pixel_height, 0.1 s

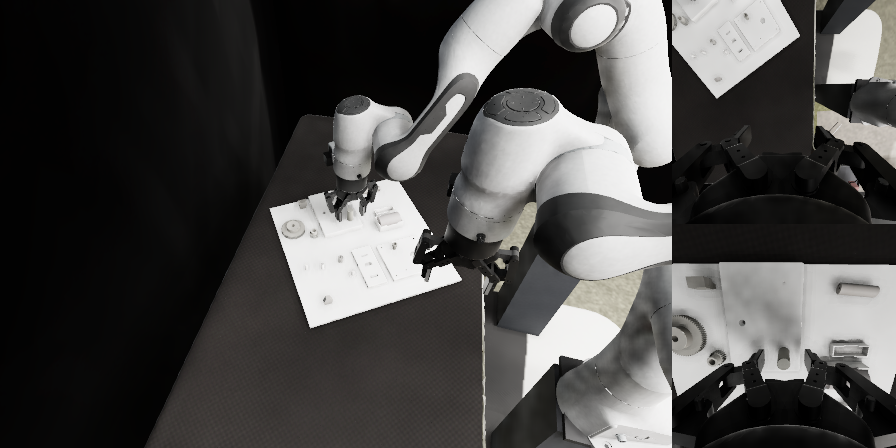R 36 846 777, 0 100 -1, 94 0 34, 54. L 190 585 388, 0 100 1, 97 0 -26, 85. Camera 890, 0 75 66, 100 0 0

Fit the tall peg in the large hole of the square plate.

R351213044500500500496
